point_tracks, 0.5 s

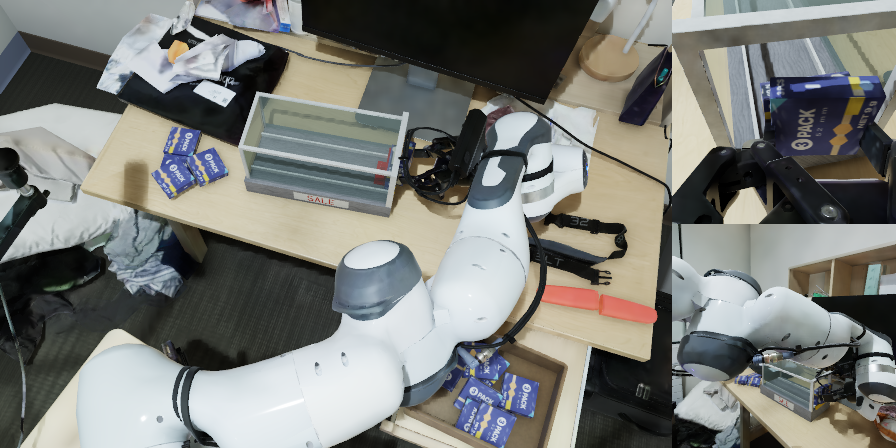R 151 -118 1192, -79 -8 60, 39 -83 40, 64. Camera 1122, 0 -43 -90
0: (463.2, 167.6, 1.120)
1: (402.2, 182.7, 1.175)
2: (415.9, 150.6, 1.209)

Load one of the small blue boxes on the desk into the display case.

0: (445.4, 161.1, 1.132)
1: (386.1, 181.1, 1.181)
2: (395.7, 148.0, 1.215)
